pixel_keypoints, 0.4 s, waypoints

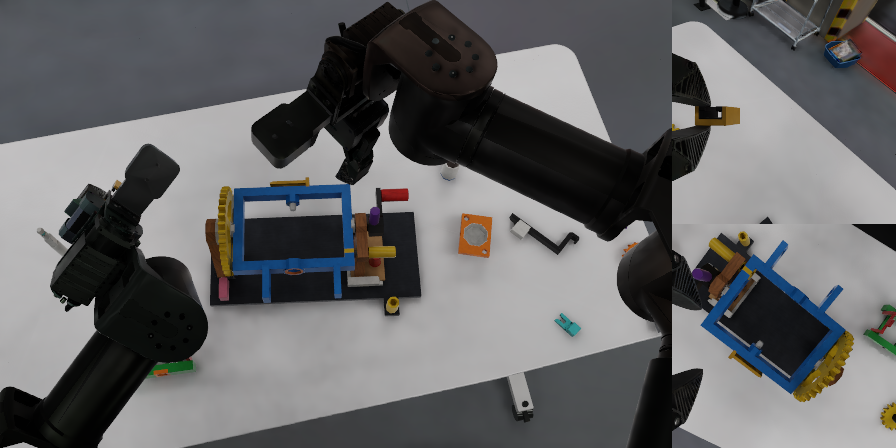R -13 -86 897, -18 33 93, -66 -74 14, 52. L -315 -29 955, -24 -26 93, 75 56 35, 17. Camera 1099, 0 -37 -93

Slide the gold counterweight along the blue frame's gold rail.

R431320460431425462412345470 L307525478308453460292444460
